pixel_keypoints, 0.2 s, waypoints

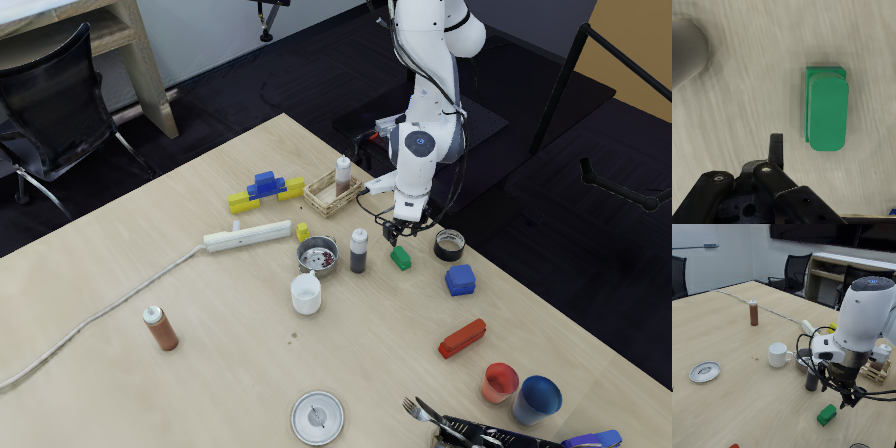R 187 39 1301, -1 64 77, 87 -38 32, 66. Camera 1122, 0 -65 -76

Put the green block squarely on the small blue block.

R572493522556542521578526519
